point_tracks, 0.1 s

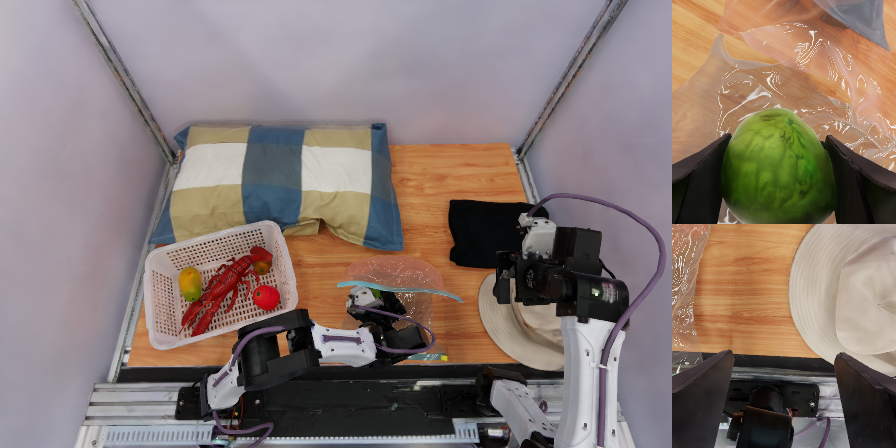R 367 133 784, -2 -2 100, 100 -5 2, 74. L 107 181 979, -9 -68 73, 84 -45 -31, 64. Camera 985, -1 -50 -87
0: (548.7, 301.8, 0.664)
1: (492.2, 290.0, 0.783)
2: (537.5, 287.5, 0.785)
10: (386.9, 336.7, 0.891)
11: (392.5, 288.4, 0.966)
12: (363.8, 301.2, 0.992)

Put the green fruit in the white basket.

0: (548.7, 301.9, 0.664)
1: (492.0, 290.0, 0.783)
2: (537.7, 287.5, 0.785)
10: (386.5, 339.8, 0.858)
11: (392.7, 287.8, 0.915)
12: (372.4, 295.2, 0.946)
